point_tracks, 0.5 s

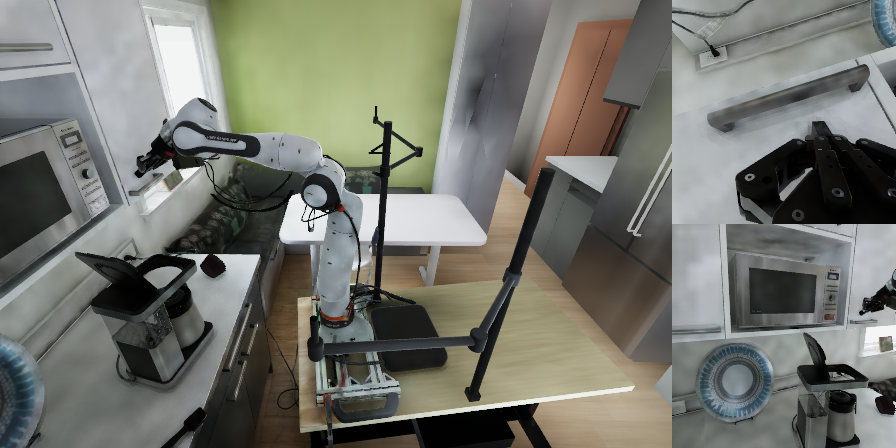R -661 -170 1080, -77 59 25, -13 24 -96, 1. Camera 976, 0 -87 -50
0: (162.3, 150.5, 1.050)
1: (142.1, 173.2, 1.091)
2: (137.5, 173.7, 1.070)

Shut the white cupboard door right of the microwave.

0: (172.8, 151.0, 1.036)
1: (153.4, 174.3, 1.081)
2: (148.8, 175.1, 1.061)
